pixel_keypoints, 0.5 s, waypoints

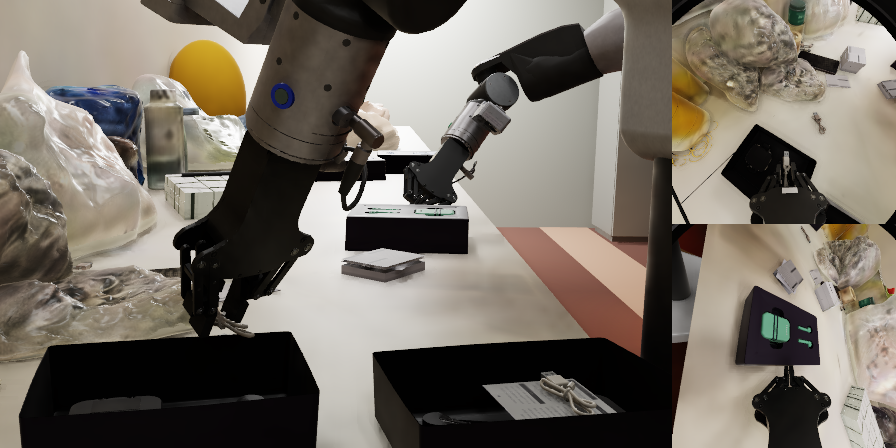R 110 -17 1198, -56 73 -39, -79 -61 -2, 0. L -76 56 525, -36 77 53, 73 -12 67, 19. Camera 228, 0 -98 -18

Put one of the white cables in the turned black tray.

R614399500 L447530489416724499350759476
